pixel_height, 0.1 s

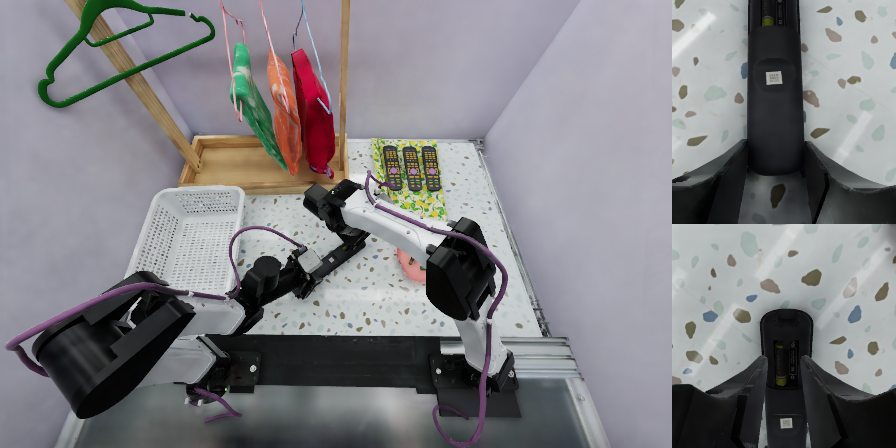R 59 643 303, 41 85 33, 62 1 -79, 26. L -56 685 210, 72 45 53, 60 -1 -80, 47. Camera 703, 0 88 47, 100 0 0

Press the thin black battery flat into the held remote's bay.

R357236067499498501501 L315272019500500500454
